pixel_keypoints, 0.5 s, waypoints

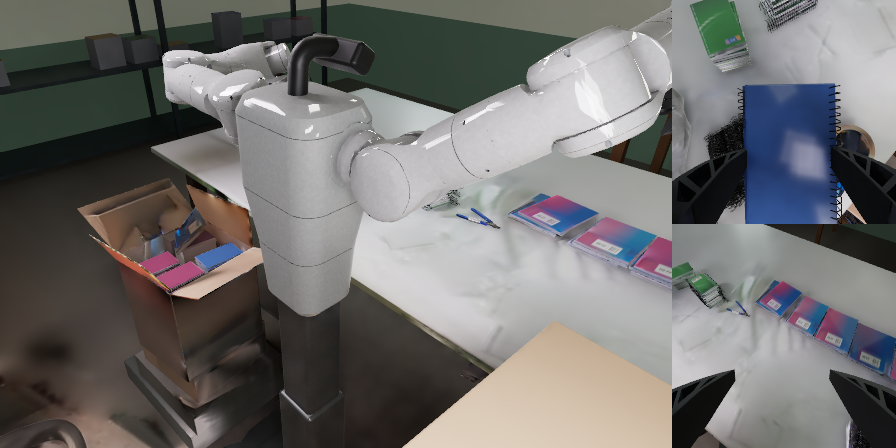R 546 -170 918, 16 40 90, 96 14 -24, 89. L -88 -252 1560, 35 81 47, -2 51 -86, 81. Camera 779, 0 -86 -52

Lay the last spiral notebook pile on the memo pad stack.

R826298500764357501833366500 L373380504392435522388425498
